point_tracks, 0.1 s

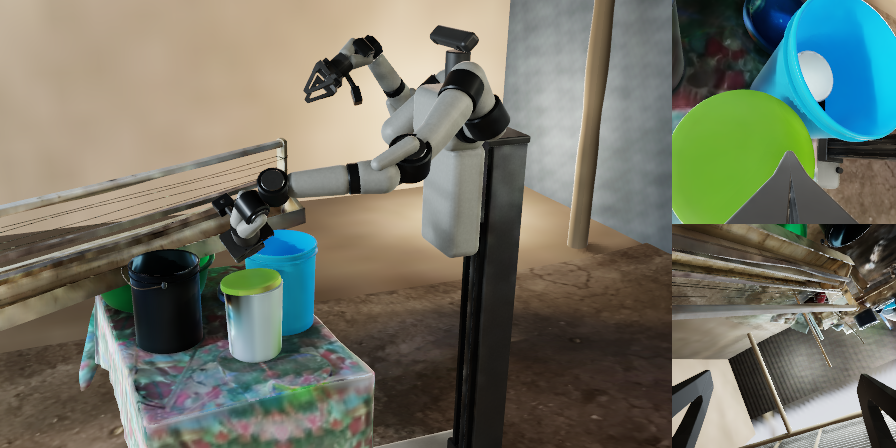R -71 -340 2070, -74 67 -7, 1 -10 -100, 89. L -187 59 1757, 3 41 91, 81 -55 22, 0. Camera 912, 0 -94 -34
0: (342.7, 64.2, 2.079)
1: (309.3, 99.5, 2.124)
2: (308.2, 88.7, 2.016)
10: (244.6, 228.8, 1.647)
11: (255.6, 248.1, 1.759)
12: (248.1, 253.1, 1.755)

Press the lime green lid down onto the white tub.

10: (237.0, 220.3, 1.663)
11: (249.9, 246.2, 1.767)
12: (241.9, 250.2, 1.763)
